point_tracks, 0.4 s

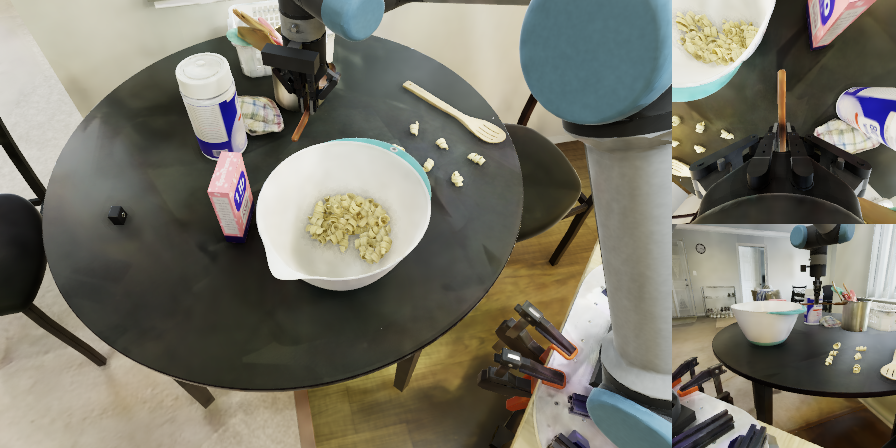R -54 -237 864, 0 57 82, -96 -24 17, 10. Camera 732, 0 -58 -82
0: (304.8, 48.8, 0.766)
1: (315.7, 105.0, 0.862)
2: (301.3, 102.0, 0.867)

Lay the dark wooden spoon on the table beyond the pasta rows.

0: (349.4, 49.0, 0.873)
1: (353.0, 98.8, 0.970)
2: (344.3, 97.2, 0.973)
